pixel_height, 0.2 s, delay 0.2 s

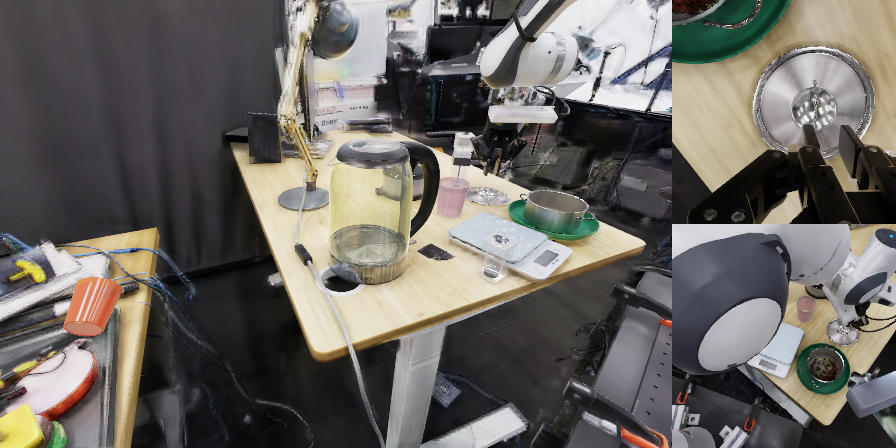R 410 310 823, 0 100 0, -99 0 13, 24. Camera 388, -1 49 87, 100 1 0

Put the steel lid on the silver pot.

R488187033500499500501
